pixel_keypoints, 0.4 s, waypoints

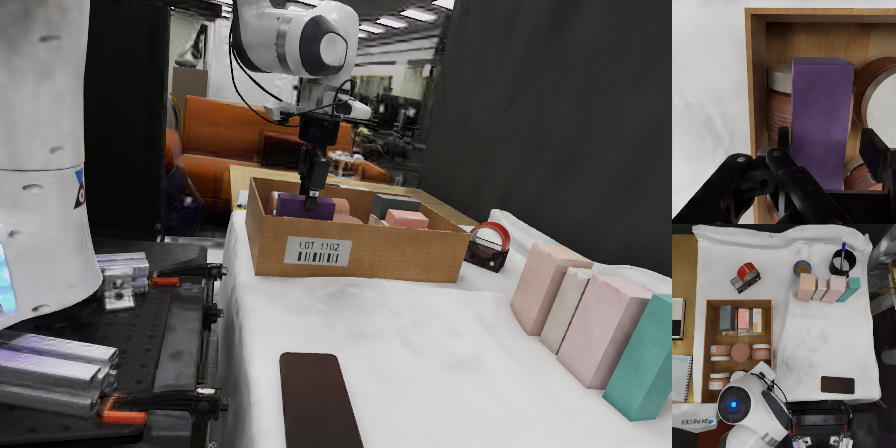R -58 -49 772, -20 93 30, -27 -34 90, 56. Camera 347, 19 -93 -31

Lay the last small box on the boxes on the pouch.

R482376498475473502468458495
